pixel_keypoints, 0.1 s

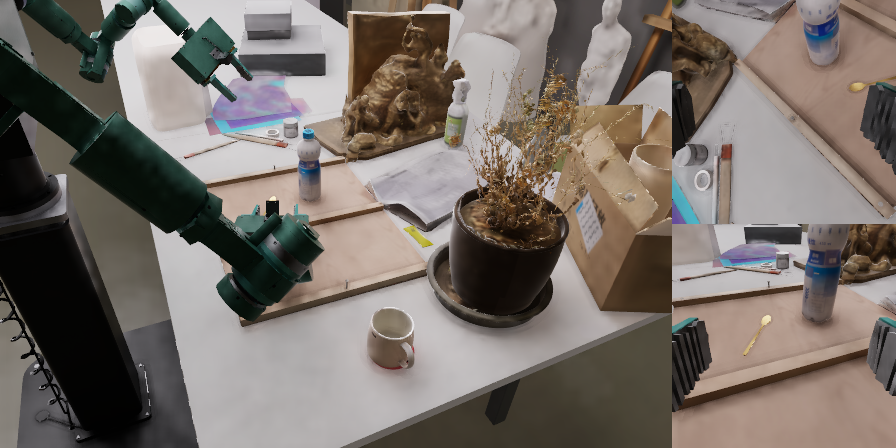R -134 -29 1145, -2 -40 92, 100 -1 2, 80. L -254 -362 1323, 65 62 44, -38 76 -52, 80. Camera 806, 1 -80 -60

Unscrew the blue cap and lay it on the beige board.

R437515500421482500464482500 L381238489402314493424278489
